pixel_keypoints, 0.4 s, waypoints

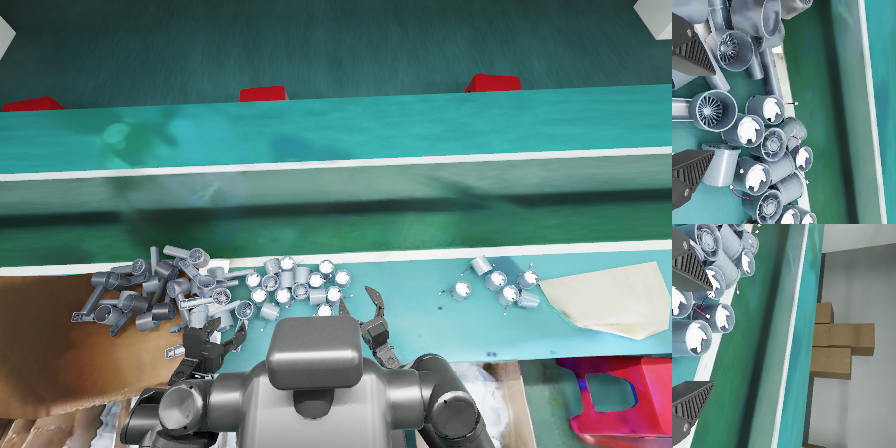R 56 224 1075, -41 -64 65, 90 -40 17, 83. L -323 307 1030, 16 -33 93, 98 18 -10, 70. Camera 1202, -2 -44 -90

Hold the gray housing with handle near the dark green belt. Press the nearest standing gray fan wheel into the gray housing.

R520690504489656503513633505 L371724502404692507380683506
